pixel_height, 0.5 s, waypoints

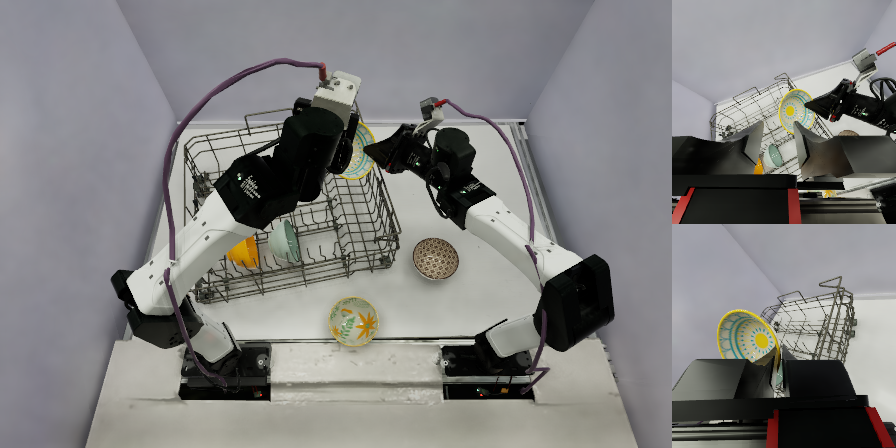R 73 642 559, -69 7 73, 60 61 51, 5. L -18 511 478, 20 27 94, 96 14 -24, 47. Camera 966, 0 87 50, 100 0 0

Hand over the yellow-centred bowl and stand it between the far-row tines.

R370144329503503504495 L327134453499500500499
